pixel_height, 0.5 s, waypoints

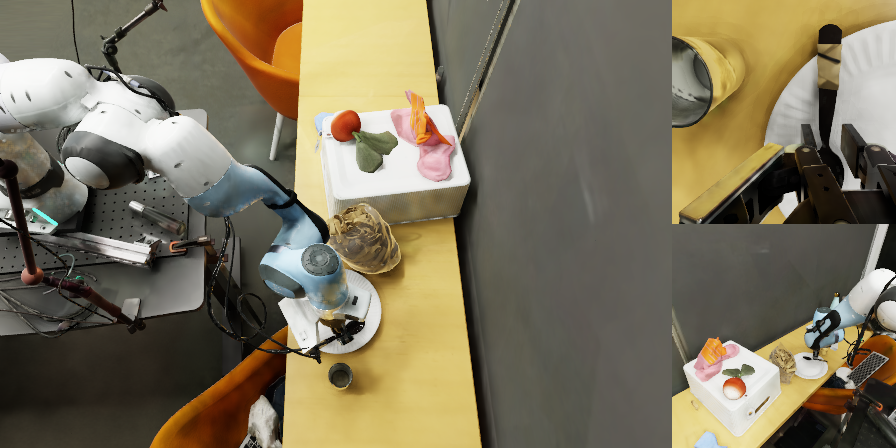R 0 1149 280, 9 98 -15, -47 18 86, 26. Camera 1190, 0 89 45, 100 0 0

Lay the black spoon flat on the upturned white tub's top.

R340334021502500499499
